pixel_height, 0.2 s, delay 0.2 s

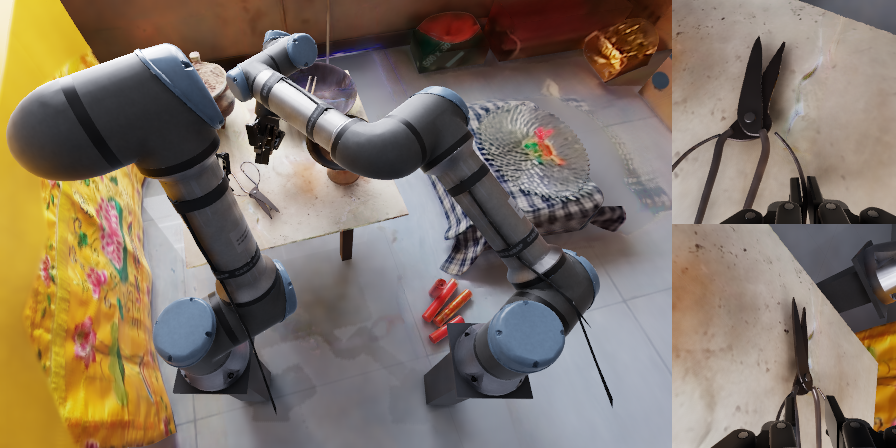R -207 837 685, -18 62 -76, -51 -72 -47, 25. L -304 887 622, 48 83 -28, -63 11 -76, 8. Camera 918, -1 87 50, 100 1 0

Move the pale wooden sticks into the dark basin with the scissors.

R263158084500500500501 L229191023494500500492
